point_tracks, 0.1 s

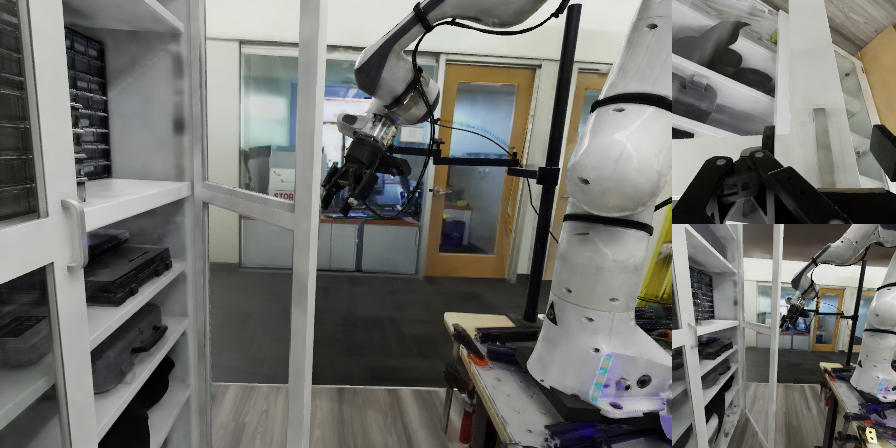R -6 -32 808, -48 87 -12, 58 21 -79, 71. Camera 346, 5 -98 -20
0: (359.3, 162.0, 0.823)
1: (321.5, 205.8, 0.844)
2: (345.8, 213.2, 0.772)

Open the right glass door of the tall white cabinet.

0: (367.3, 158.7, 0.821)
1: (329.4, 203.1, 0.839)
2: (355.3, 209.6, 0.768)
